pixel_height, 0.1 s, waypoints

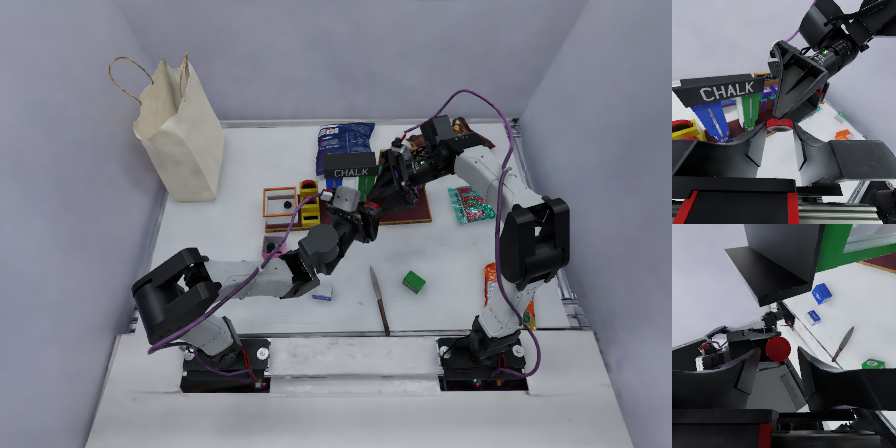R 91 724 471, -88 47 -9, 47 88 2, 58. L 75 723 454, 53 -3 85, 81 -27 -52, 39. Camera 954, 0 87 49, 100 0 0

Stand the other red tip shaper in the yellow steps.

R383202236500501500501 L370208230500500501486
